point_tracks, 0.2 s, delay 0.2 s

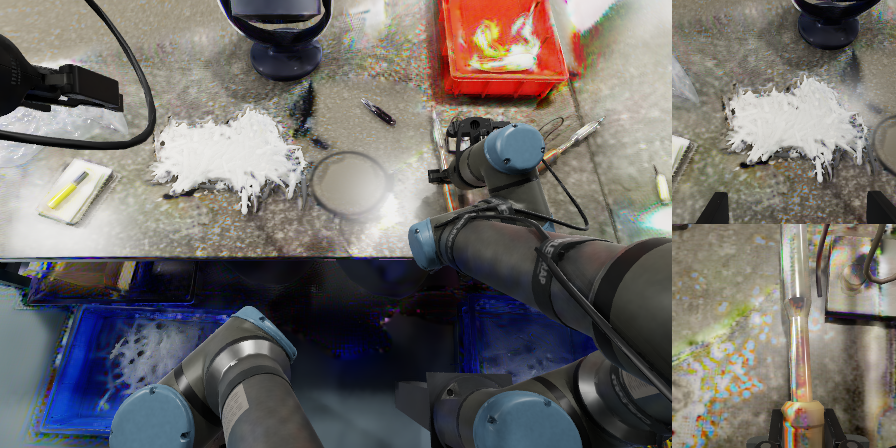R 259 -103 840, -1 1 100, 100 -6 1, 28. L -306 -146 443, 4 -11 99, 100 2 -4, 87. Camera 769, -1 -37 -93
0: (467.4, 171.6, 0.720)
1: (437.8, 180.2, 0.840)
2: (458.5, 178.9, 0.840)
10: (-13.9, 73.8, 0.324)
11: (127.5, 103.8, 0.441)
12: (42.2, 103.7, 0.445)

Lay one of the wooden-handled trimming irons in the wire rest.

0: (472.2, 181.1, 0.697)
1: (446.6, 175.4, 0.813)
2: (455.5, 174.7, 0.814)
